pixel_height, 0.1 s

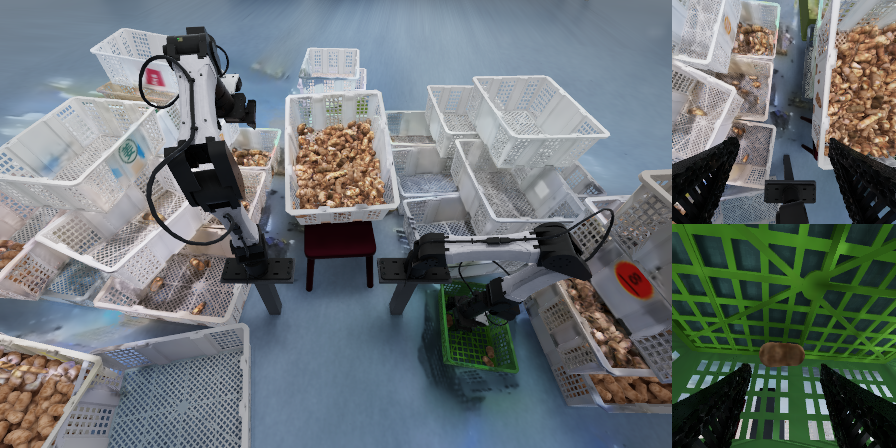R 420 995 354, -32 95 2, -6 0 -100, 72. L -269 419 680, 2 88 47, 100 -2 1, 94. Camera 1039, 1 78 62, 100 -1 0

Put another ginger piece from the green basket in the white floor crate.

R451321031501498498501 L236125619
